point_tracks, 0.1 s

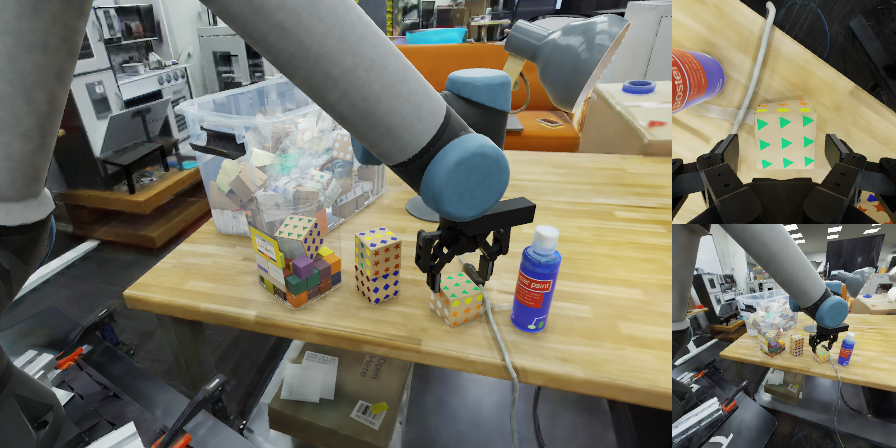R 190 85 638, 6 87 48, -96 18 -21, 77. Camera 458, -6 -87 -48
0: (466.6, 210.0, 0.580)
1: (487.4, 272.9, 0.648)
2: (430.9, 286.2, 0.628)

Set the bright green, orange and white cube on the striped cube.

0: (464.3, 215.8, 0.584)
1: (484.8, 277.8, 0.652)
2: (428.7, 291.0, 0.632)
